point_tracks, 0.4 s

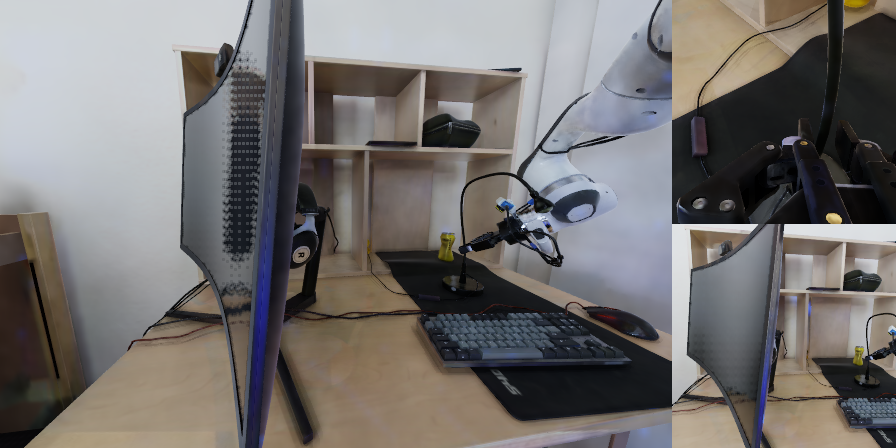R 425 84 729, -71 45 55, 56 -12 82, 24. Camera 342, 0 -99 -17
0: (504.5, 233.8, 0.664)
1: (463.2, 250.6, 0.711)
2: (464.3, 247.8, 0.747)

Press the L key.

0: (553.6, 240.1, 0.573)
1: (501.5, 257.6, 0.628)
2: (502.0, 254.1, 0.662)
